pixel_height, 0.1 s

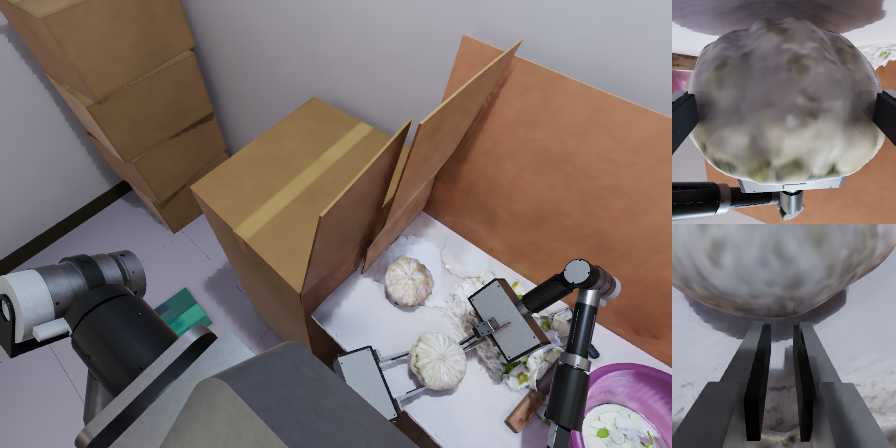R 300 825 224, -51 83 -22, -33 4 94, 9. L 169 832 168, 91 26 33, -34 0 94, 71. Camera 882, 0 83 56, 100 0 0

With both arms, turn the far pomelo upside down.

R465346056498499502501 L411371049500500499497
